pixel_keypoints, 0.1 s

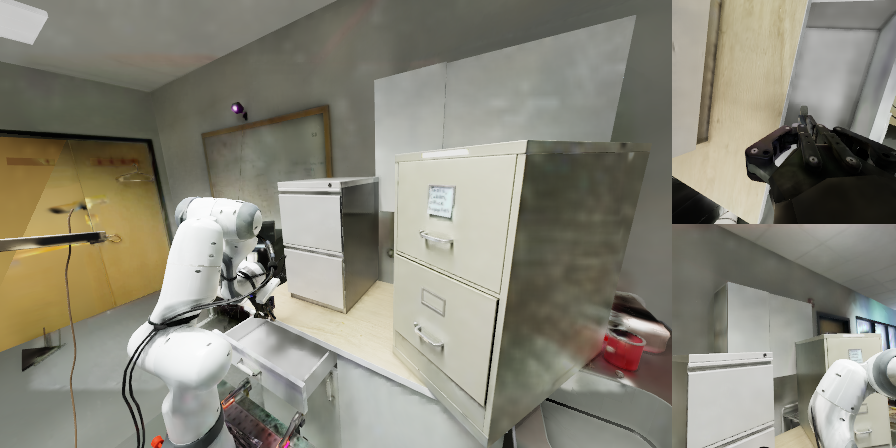R -302 447 1119, 40 85 35, -35 49 -80, 10. Camera 734, -5 -97 -23

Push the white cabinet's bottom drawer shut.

R421623514436648505434653515
